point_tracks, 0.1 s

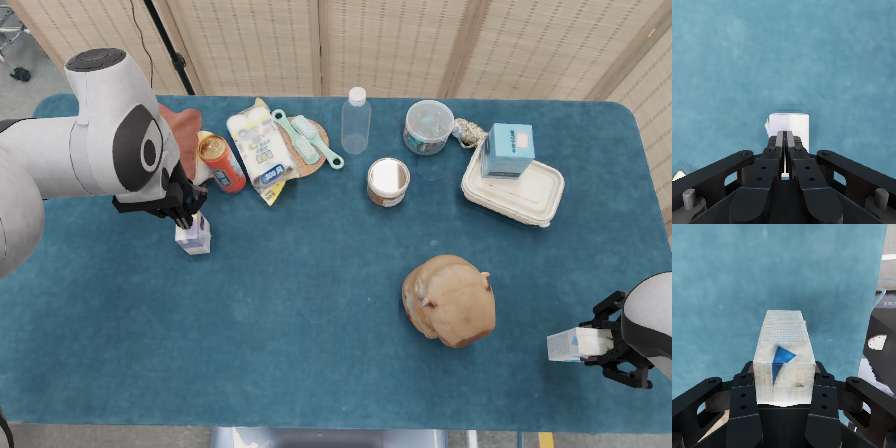R 400 188 683, -22 35 91, -6 92 -38, 37. L -275 -8 786, 3 58 82, -99 11 -4, 1. Camera 835, -1 -37 -93
0: (659.4, 334.5, 0.574)
1: (588.0, 325.5, 0.694)
2: (593.7, 362.9, 0.672)
10: (159.7, 175.1, 0.688)
11: (177.9, 220.2, 0.785)
12: (189.8, 218.8, 0.786)

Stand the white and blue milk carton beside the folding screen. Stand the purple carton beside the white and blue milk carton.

0: (659.7, 334.1, 0.573)
1: (589.8, 336.9, 0.685)
2: (591.9, 350.3, 0.678)
10: (159.8, 175.4, 0.688)
11: (177.2, 220.4, 0.785)
12: (190.6, 218.9, 0.786)
